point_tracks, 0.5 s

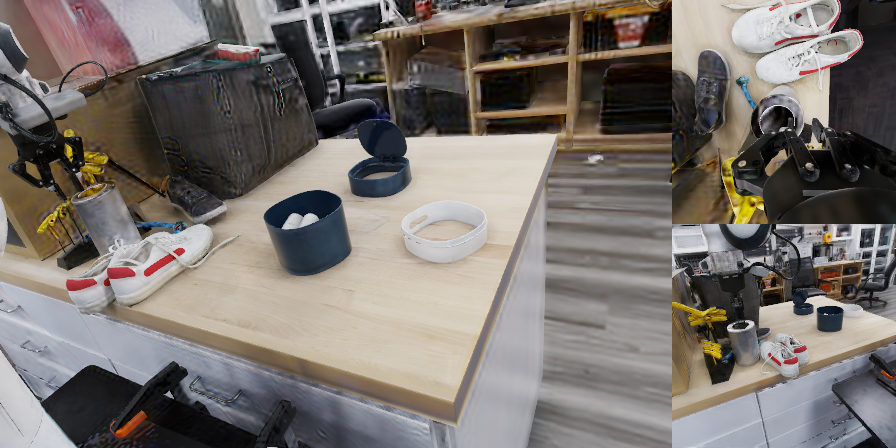R -528 -66 900, 26 83 49, -57 54 -62, 33. Camera 431, -21 -86 -47
0: (34.2, 134.3, 0.841)
1: (81.9, 183.9, 0.917)
2: (56.9, 197.3, 0.884)

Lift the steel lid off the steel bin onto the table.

0: (39.9, 141.7, 0.850)
1: (86.6, 189.7, 0.928)
2: (62.1, 203.5, 0.895)
